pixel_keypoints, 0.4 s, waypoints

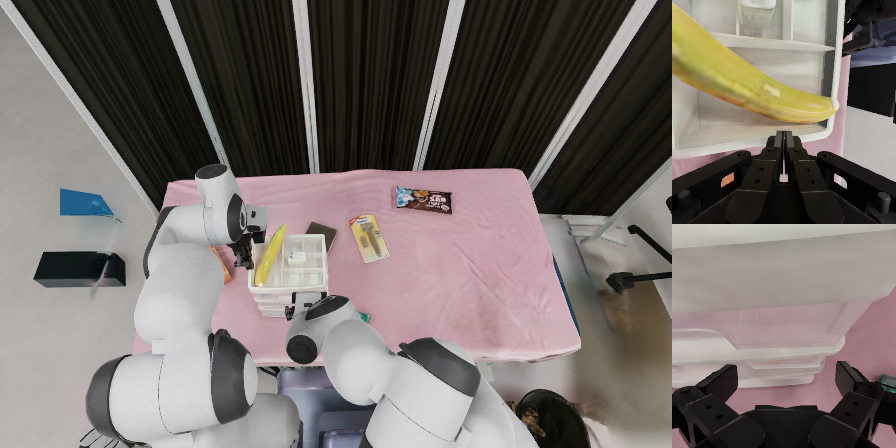R -65 244 1208, 3 -9 100, 100 0 -3, 85. L -240 109 1118, 9 68 72, 2 73 -69, 2. Camera 1244, -2 -53 -85

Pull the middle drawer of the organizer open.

R476641504461621504499621504 L403519506414564507415559502
